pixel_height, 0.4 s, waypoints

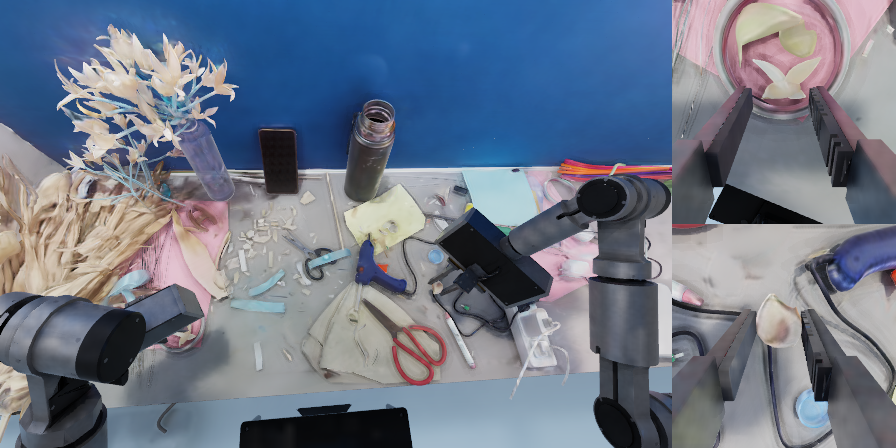R 243 562 143, -28 96 -10, -72 -14 68, 24. L -256 563 49, -5 100 7, 85 1 53, 30. Camera 622, 5 90 44, 100 -6 0

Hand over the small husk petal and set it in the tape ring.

R344286083499544539476 L173334060500500500499
